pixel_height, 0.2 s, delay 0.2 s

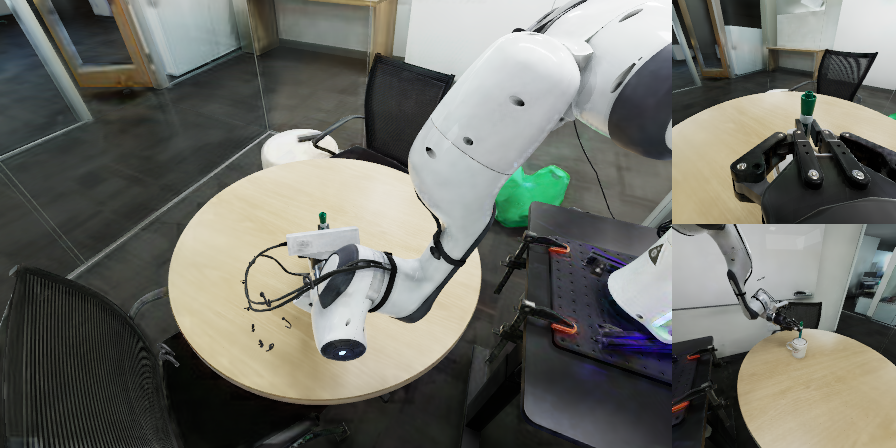R -37 556 554, -12 21 97, 99 -1 13, 16. Camera 741, -1 70 72, 100 1 0

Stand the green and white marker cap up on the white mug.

R324234173500500501484
